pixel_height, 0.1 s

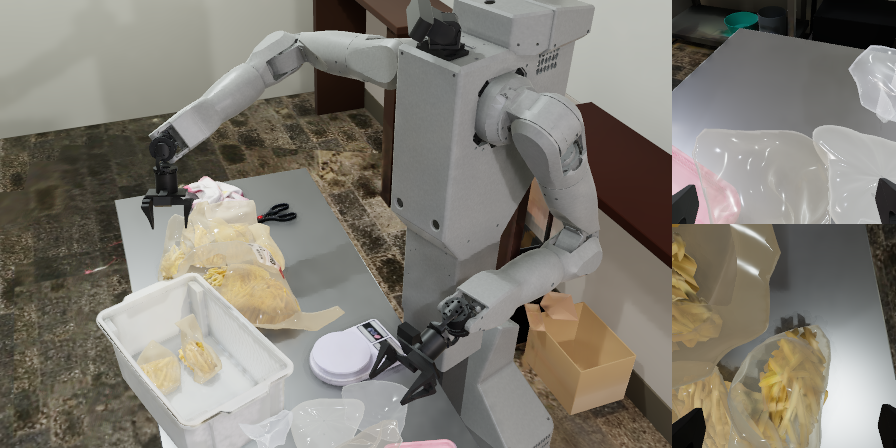R -443 1129 1648, 0 96 -29, -100 -2 -8, 83. L 108 1132 1071, -71 37 -60, -64 1 77, 89. Base. Head -42 63. Camera 1315, 0 56 83, 100 0 0

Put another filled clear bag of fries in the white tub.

R169224172503504499501 B500500500
